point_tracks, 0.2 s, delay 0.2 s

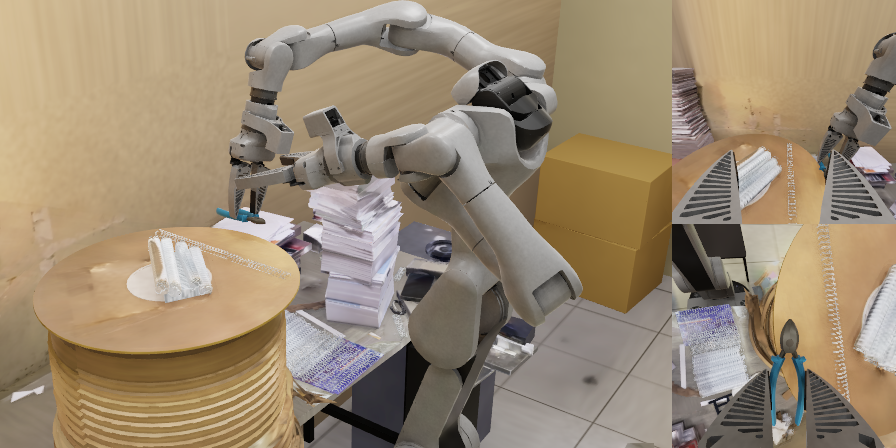R -199 -28 1923, -19 96 21, -70 2 -72, 46. L -135 -97 1645, -77 6 64, 57 -37 73, 119. Camera 1255, 0 -90 -43
0: (253.4, 157.1, 1.898)
1: (255.7, 210.9, 1.947)
2: (232.4, 211.3, 1.900)
10: (311.8, 165.1, 1.568)
11: (286.1, 159.6, 1.695)
12: (238.6, 184.4, 1.594)

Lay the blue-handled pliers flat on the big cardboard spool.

0: (245.7, 177.7, 1.822)
1: (247.6, 229.4, 1.884)
2: (226.5, 232.5, 1.846)
